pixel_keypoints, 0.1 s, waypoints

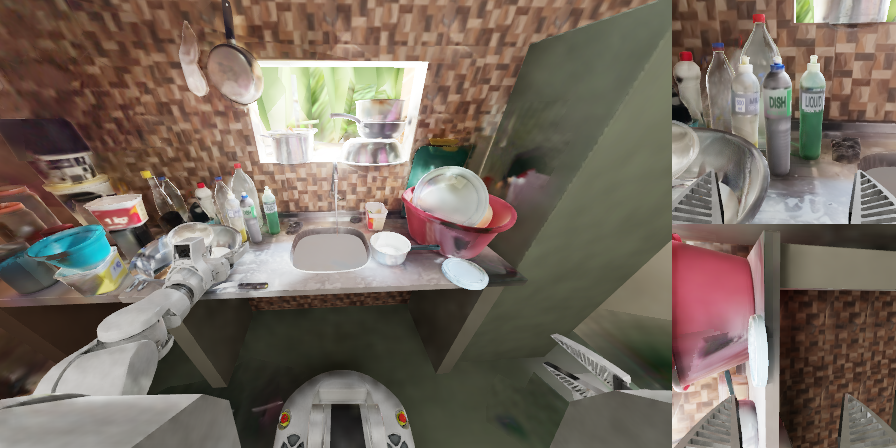R 561 330 479, -17 -24 96, 5 97 25, 80. L -350 74 612, -12 -29 95, 99 -6 11, 104. Base. Camera 678, 0 -86 -50

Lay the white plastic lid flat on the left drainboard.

R797776502723667499713718503 L374561500414532501371536500 B515502500
